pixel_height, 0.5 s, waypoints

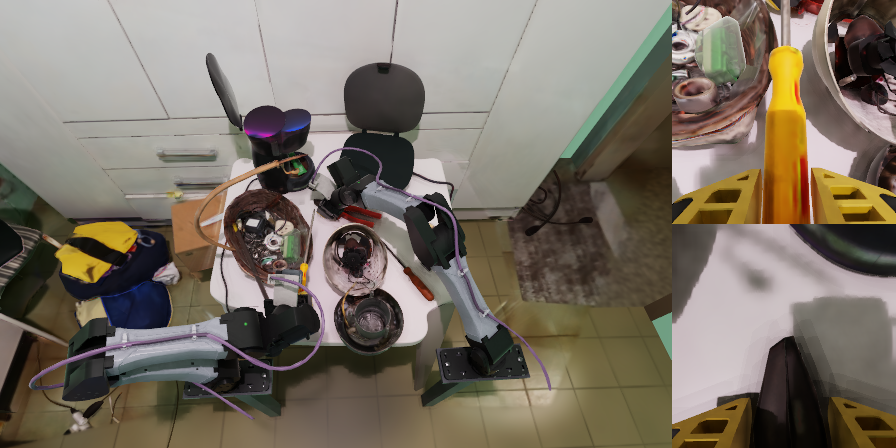R -54 942 666, -51 79 34, 48 -7 87, 36. L -107 835 329, 21 59 78, 98 -13 -16, 20. Camera 957, -2 85 53, 100 2 0

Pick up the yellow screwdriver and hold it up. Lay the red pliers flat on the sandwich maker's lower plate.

R328205029493499495464 L298294123500500500480
